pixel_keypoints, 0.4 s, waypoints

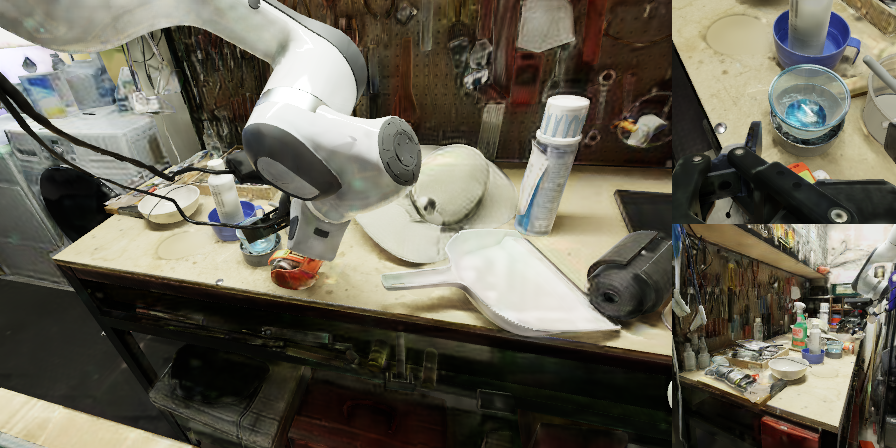R -114 -3 625, -53 20 83, 71 -43 55, 88. Camera 447, -8 -82 -56

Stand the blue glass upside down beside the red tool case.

R445500627399537614443500604
